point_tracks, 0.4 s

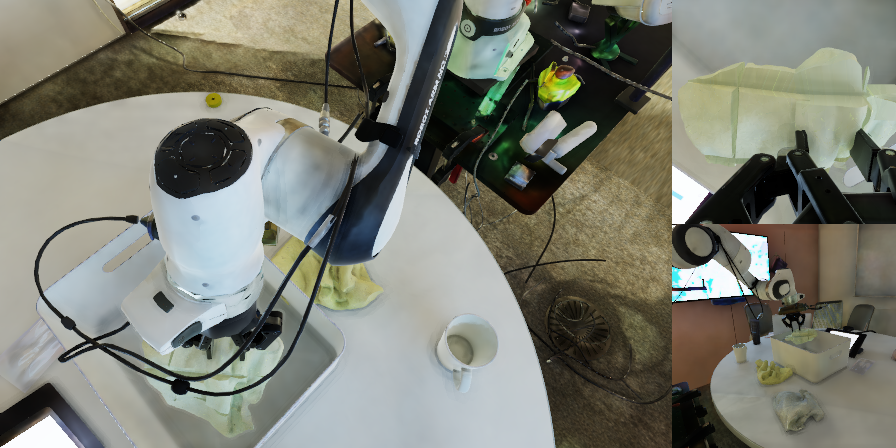R -144 166 568, -15 62 77, 99 7 13, 38. Camera 773, 0 -45 -89
0: (221.8, 306.1, 0.476)
1: (204.0, 348.7, 0.564)
2: (249.2, 350.1, 0.572)

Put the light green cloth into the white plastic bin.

0: (228.7, 317.7, 0.530)
1: (225.8, 355.7, 0.621)
2: (240.0, 356.0, 0.624)
